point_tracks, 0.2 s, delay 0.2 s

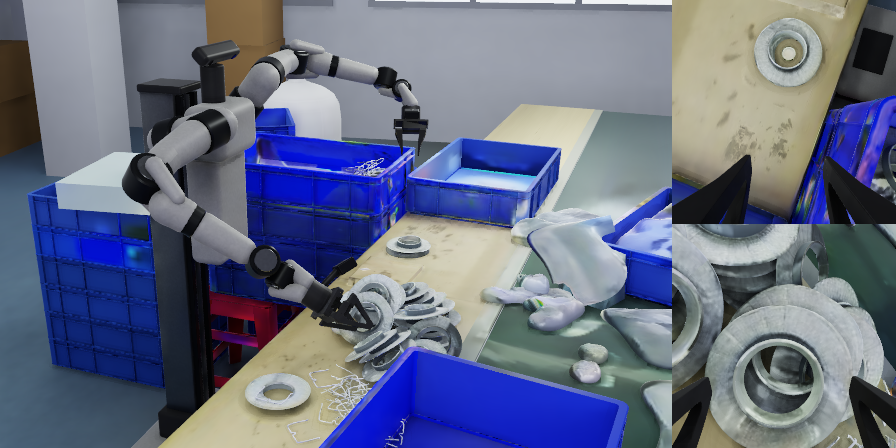R 49 210 1567, 82 55 16, 30 -18 -94, 88. L 220 -214 2226, -3 99 -14, -100 -2 7, 44. Camera 801, 0 -94 -34
0: (312.3, 294.0, 1.548)
1: (351.4, 326.2, 1.618)
2: (368.6, 323.5, 1.516)
10: (411.0, 112.4, 2.243)
11: (399.5, 151.5, 2.229)
12: (421.2, 151.9, 2.224)

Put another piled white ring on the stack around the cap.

0: (315.2, 300.0, 1.549)
1: (354.7, 331.8, 1.619)
2: (371.5, 329.6, 1.515)
10: (411.0, 112.4, 2.243)
11: (399.3, 151.6, 2.229)
12: (421.5, 151.8, 2.224)
